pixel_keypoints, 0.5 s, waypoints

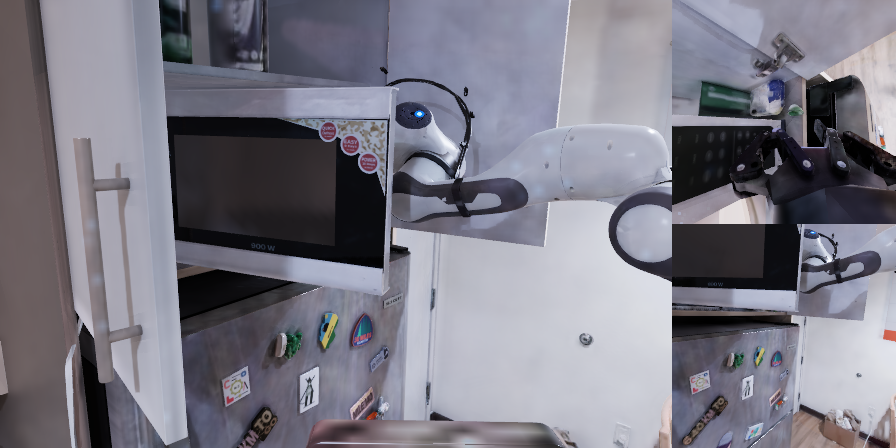R 67 -44 1143, -20 43 88, 51 81 -28, 54. Camera 243, 0 -98 -20

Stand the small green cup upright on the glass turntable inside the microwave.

R545441549517464536535502535
